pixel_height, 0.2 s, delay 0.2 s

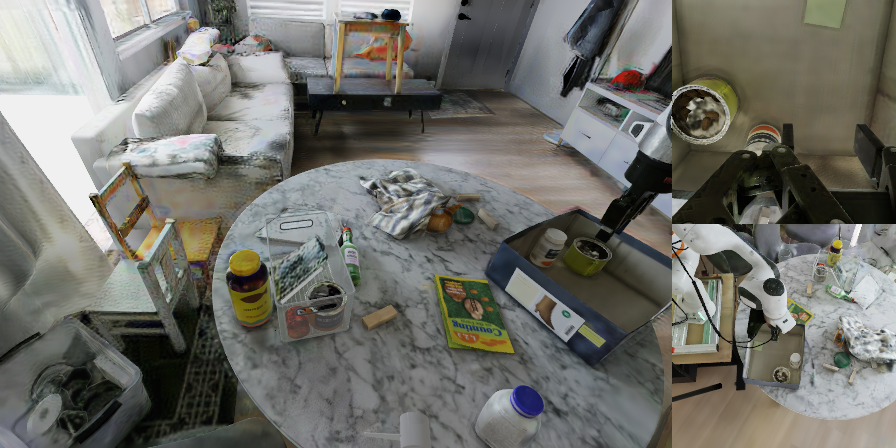R 570 399 491, 1 100 -1, -86 0 -51, 49. Camera 601, 3 63 77, 100 -5 0

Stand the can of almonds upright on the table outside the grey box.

R603232160500500500488
